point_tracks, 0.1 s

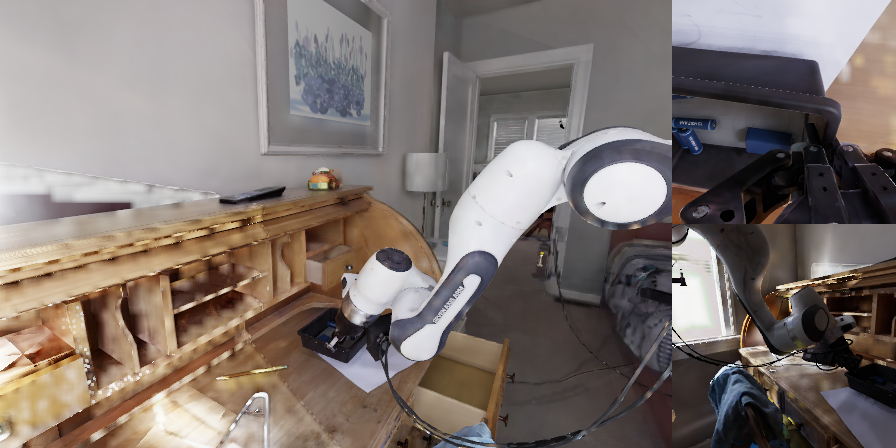R -10 315 837, -36 72 60, -54 37 -76, 7. Camera 537, -1 -98 -21
0: (350.1, 321.7, 0.765)
1: (335.0, 343.4, 0.848)
2: (329.2, 350.3, 0.827)

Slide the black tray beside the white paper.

0: (375.3, 327.3, 0.722)
1: (356.2, 351.3, 0.801)
2: (351.9, 356.7, 0.785)
